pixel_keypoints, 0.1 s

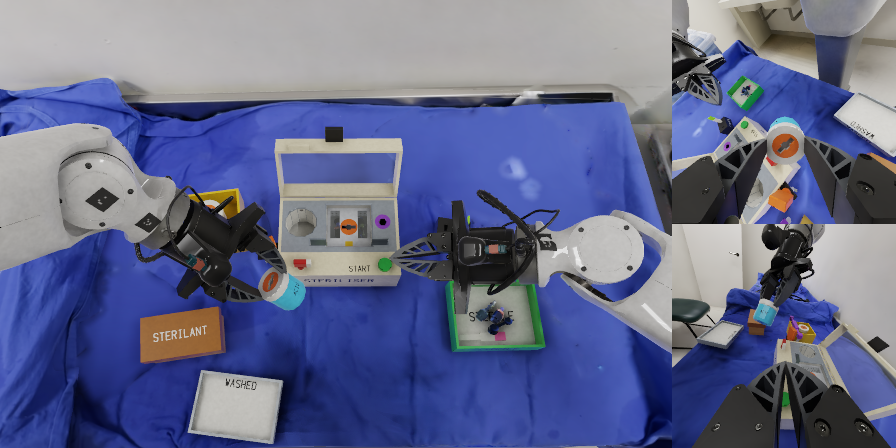R 90 49 692, -92 5 39, 1 -99 17, 0. L -91 79 668, 62 50 61, -67 73 9, 49. Camera 825, 0 -37 -93

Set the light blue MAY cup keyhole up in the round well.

R651548500 L391454496424535524441526529
